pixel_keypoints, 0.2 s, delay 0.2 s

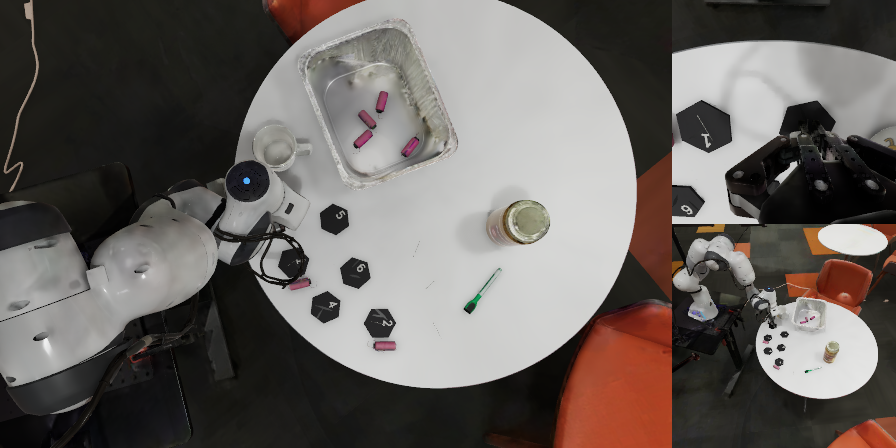R -133 -36 1195, 1 9 100, -28 -95 9, 12. Camera 1207, 0 -9 -100

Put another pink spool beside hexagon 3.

R432463481441487483436462483
